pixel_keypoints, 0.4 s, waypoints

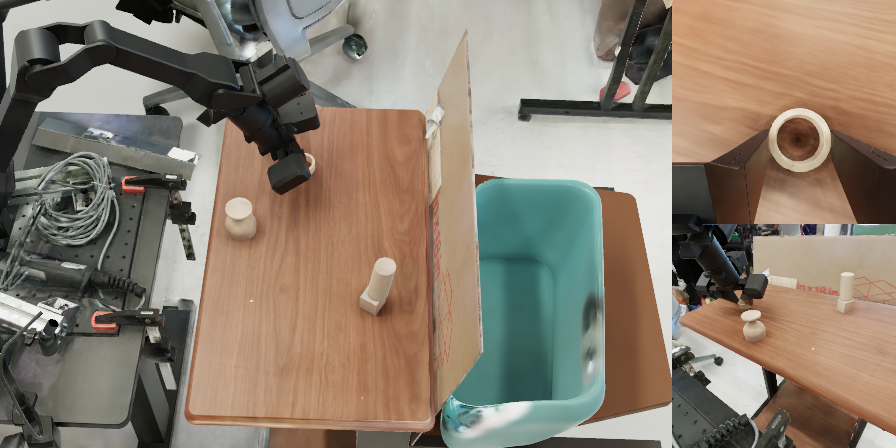R -59 -103 1534, 47 42 78, 26 78 -57, 37. Camera 1195, 0 -60 -80

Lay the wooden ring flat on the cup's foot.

R385368437428411437432449437
